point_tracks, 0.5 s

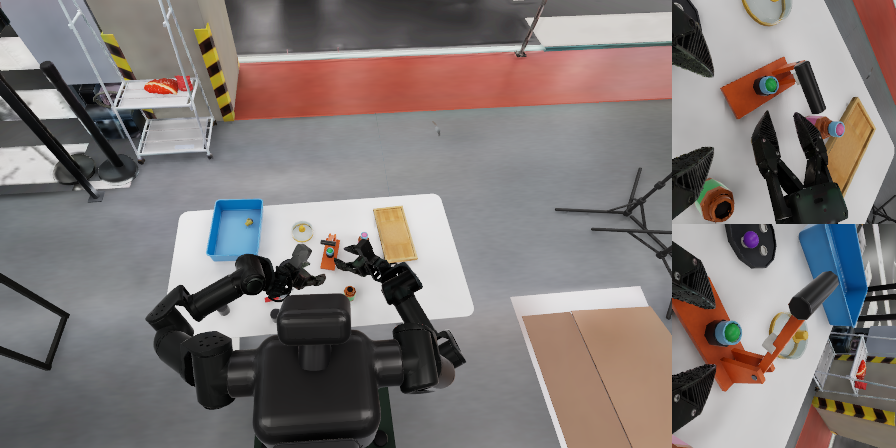R 17 121 1509, -64 -21 74, 66 -63 40, 54. L -73 171 1400, 44 -5 90, 78 52 -35, 66. Camera 1405, 1 -54 -84
0: (360.9, 262.6, 1.421)
1: (334.1, 260.3, 1.494)
2: (346.2, 248.2, 1.524)
10: (299.6, 275.2, 1.293)
11: (325.3, 276.4, 1.385)
12: (307.9, 263.4, 1.415)

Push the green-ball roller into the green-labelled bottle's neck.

0: (359.7, 263.6, 1.417)
1: (332.7, 260.7, 1.490)
2: (345.3, 248.6, 1.520)
10: (282.6, 269.9, 1.289)
11: (304.0, 288.1, 1.367)
12: (296.9, 267.6, 1.411)
